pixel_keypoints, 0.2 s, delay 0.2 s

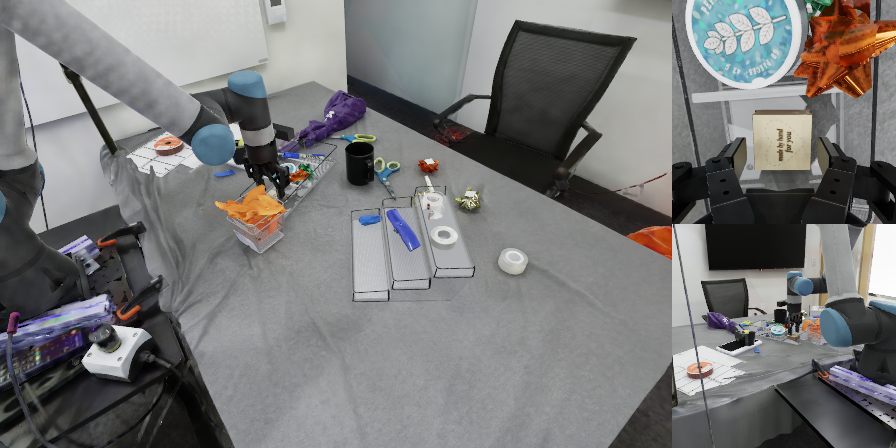R -174 -89 943, 6 74 67, 85 31 -42, 56. Camera 611, -6 -74 -67

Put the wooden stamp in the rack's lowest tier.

R428396506425447507449460503
